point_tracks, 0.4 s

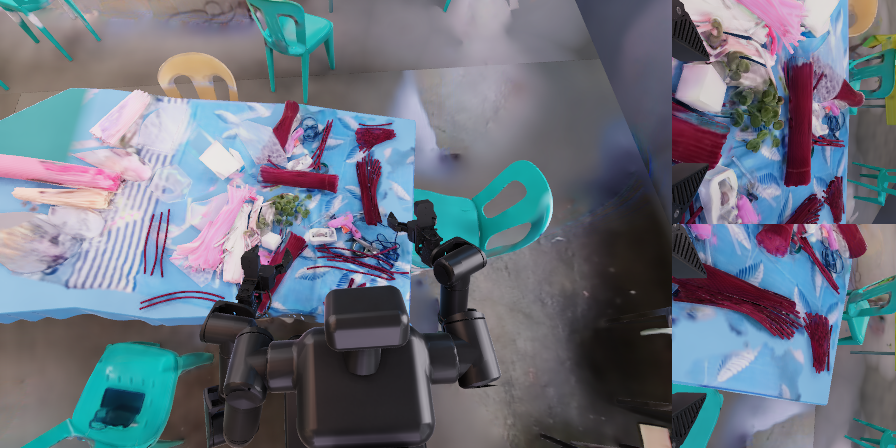R 241 -46 1194, -16 -45 88, 98 -18 9, 101. L -210 82 1141, 9 -52 85, 99 10 -4, 92. Camera 1232, -1 -39 -92
0: (418.0, 226.6, 1.089)
1: (388.4, 213.9, 1.189)
2: (421.7, 207.8, 1.200)
10: (263.3, 271.4, 1.039)
11: (289.6, 250.2, 1.139)
12: (256.4, 246.9, 1.144)

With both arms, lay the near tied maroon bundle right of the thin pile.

0: (402.8, 220.1, 1.082)
1: (374.8, 212.6, 1.189)
2: (408.0, 207.9, 1.202)
10: (254.1, 277.4, 1.033)
11: (283.1, 258.5, 1.133)
12: (251.0, 254.2, 1.144)
